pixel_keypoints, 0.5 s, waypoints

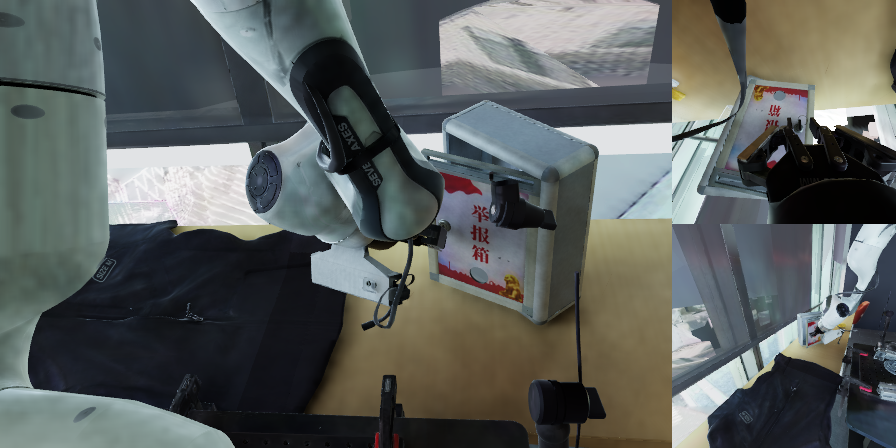R 138 22 930, 63 19 75, -74 -15 66, 37. Camera 739, -14 -79 -60

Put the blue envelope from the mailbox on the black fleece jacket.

R518466510595521469563486504
